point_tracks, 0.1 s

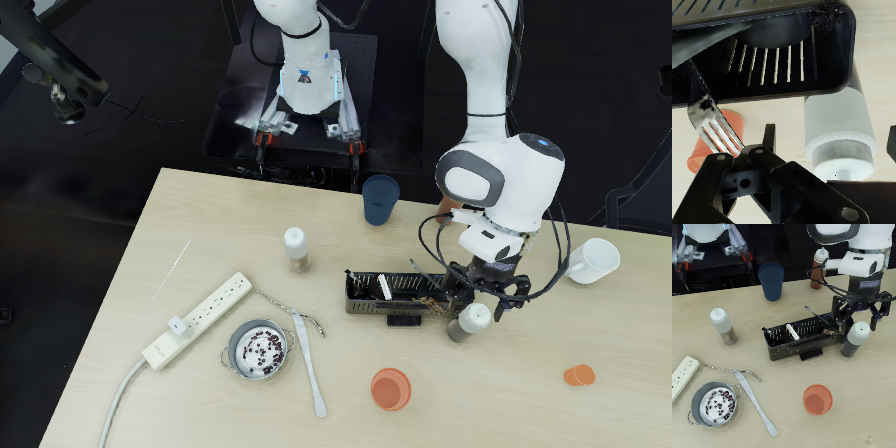R 262 171 772, -12 84 53, 98 19 -7, 81. Camera 893, 0 -46 -89
0: (493.8, 264.3, 0.708)
1: (446.7, 308.4, 0.776)
2: (500.1, 319.1, 0.768)

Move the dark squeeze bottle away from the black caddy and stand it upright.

0: (492.5, 272.3, 0.720)
1: (446.7, 314.3, 0.790)
2: (499.7, 325.2, 0.781)
